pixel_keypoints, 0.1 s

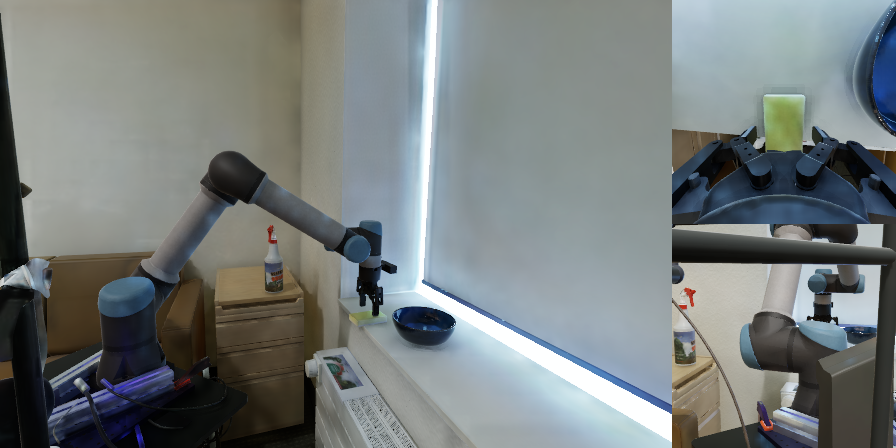R 112 291 1141, -1 99 14, 39 13 -91, 85. Camera 530, 1 -99 -14

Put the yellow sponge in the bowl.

R533583502525625506540643498
